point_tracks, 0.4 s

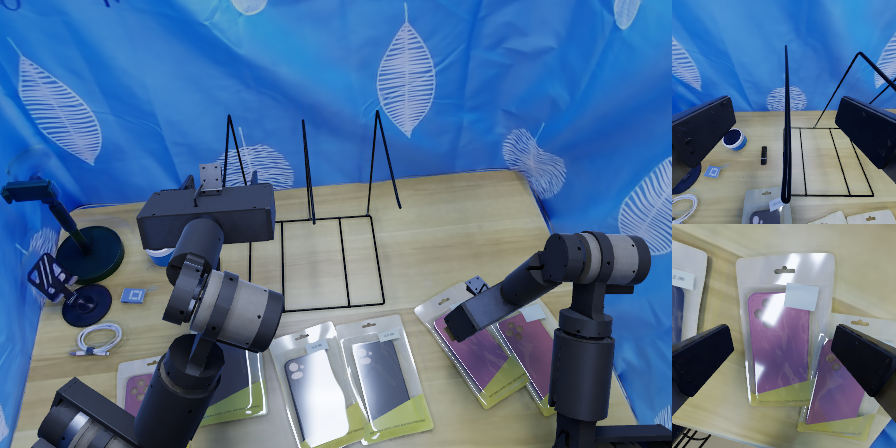R 237 165 869, -10 42 90, 88 -39 28, 86. L -166 -60 747, -8 -42 91, 100 -7 5, 86. Camera 867, 0 -58 -81
0: (502.1, 300.6, 0.760)
1: (449.2, 334.4, 0.854)
2: (498.7, 306.8, 0.884)
10: (211.0, 216.2, 0.638)
11: (259.2, 180.9, 0.749)
12: (186.7, 185.9, 0.744)

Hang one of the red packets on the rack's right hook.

0: (492.6, 303.4, 0.784)
1: (442.1, 336.2, 0.877)
2: (490.1, 308.9, 0.907)
10: (211.0, 216.2, 0.638)
11: (259.1, 180.9, 0.749)
12: (186.7, 185.9, 0.744)
